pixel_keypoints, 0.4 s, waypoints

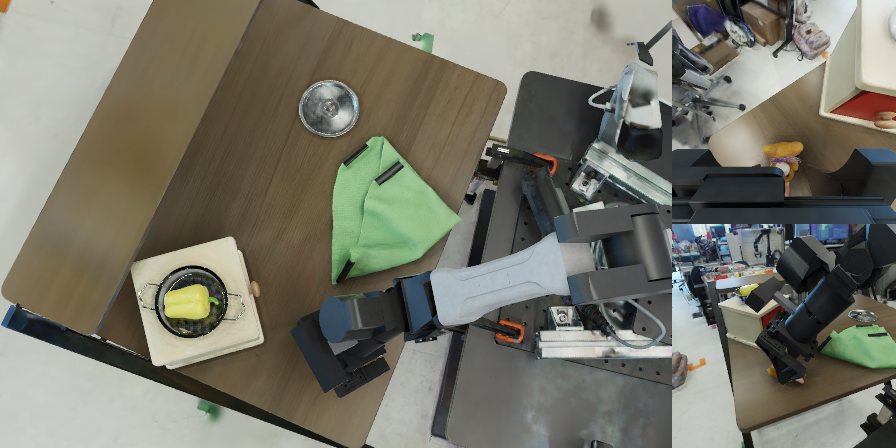R 8 188 1165, -54 48 69, -50 -84 20, 69. Camera 1199, 1 -22 -97

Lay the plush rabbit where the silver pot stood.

R552641500512708504497669496
